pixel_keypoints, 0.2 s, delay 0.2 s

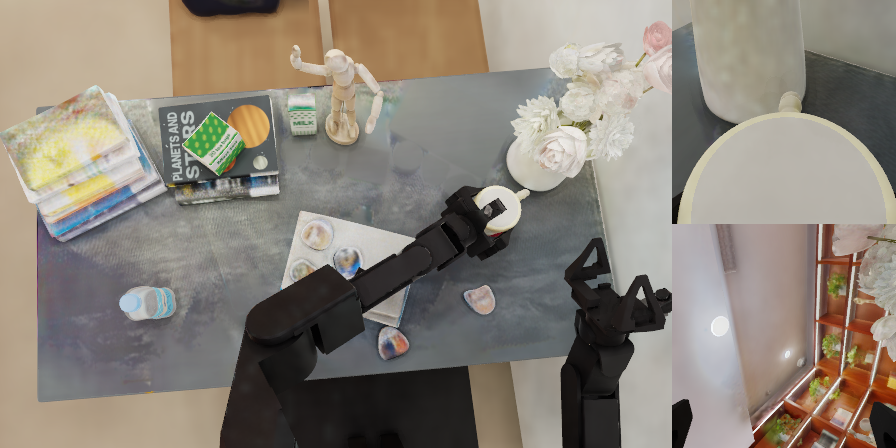R 405 56 707, -12 -87 -47, -12 -46 88, 99. L 306 -26 948, 77 -40 49, 54 83 -17, 87. Camera 1002, 0 -16 -99

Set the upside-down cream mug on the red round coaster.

R767653500807595497754526503 L619519508668502514649461504
